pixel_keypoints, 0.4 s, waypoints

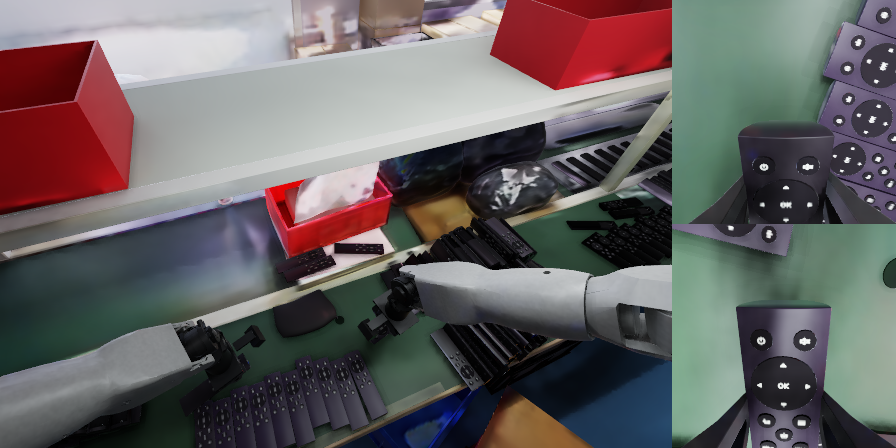R 135 266 880, -13 62 77, -57 -68 46, 41. L -248 352 794, 8 59 80, 60 61 -51, 42. Base. Camera 906, 0 -69 -73

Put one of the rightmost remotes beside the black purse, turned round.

R563609517554644527548636503 L396687514414714526412702500 B500500500
